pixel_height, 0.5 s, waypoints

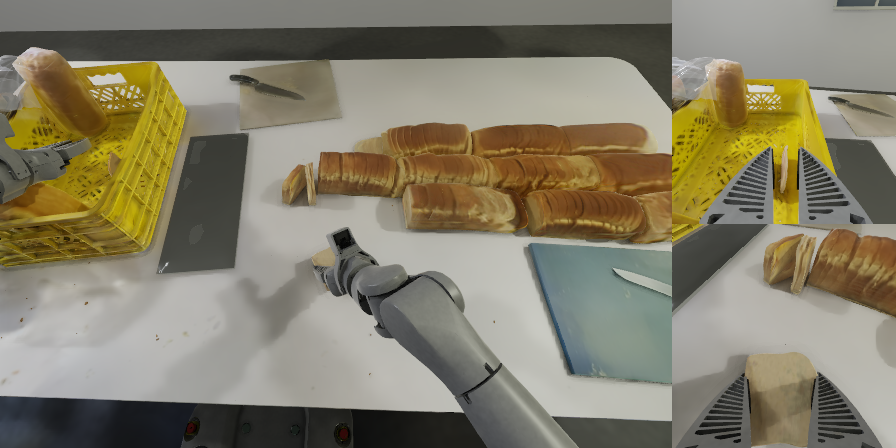R -23 680 297, -26 81 52, 90 1 44, 85. L -617 483 513, -10 49 86, 99 0 12, 32. Camera 721, -2 86 51, 100 3 0

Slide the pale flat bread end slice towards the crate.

R308256046501456500499 L099153244502512501577
